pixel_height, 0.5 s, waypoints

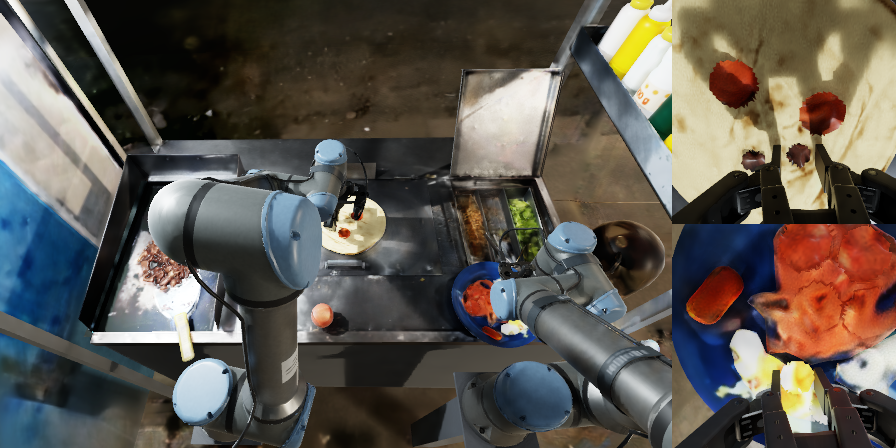R 456 931 338, -2 99 -13, 5 13 99, 31. L -27 935 621, 0 100 0, -22 0 -98, 31. Camera 1181, -2 83 55, 100 2 0

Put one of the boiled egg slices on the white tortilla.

R518310254500500500499 L334222257501500500499
